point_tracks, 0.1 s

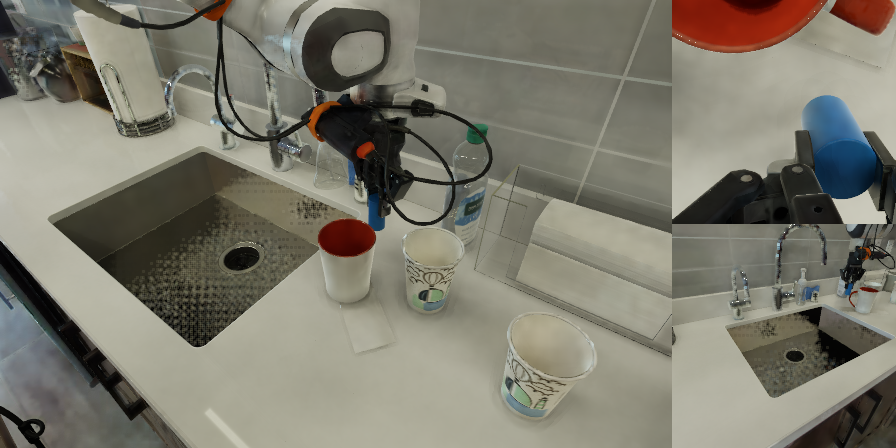R 72 -32 674, 4 79 62, -53 -50 68, 29. Camera 498, -5 -79 -62
0: (380.5, 140.2, 0.600)
1: (387.8, 212.3, 0.657)
2: (370.2, 198.5, 0.691)

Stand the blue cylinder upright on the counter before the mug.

0: (381.0, 138.7, 0.600)
1: (383.0, 206.8, 0.667)
2: (375.9, 201.2, 0.681)
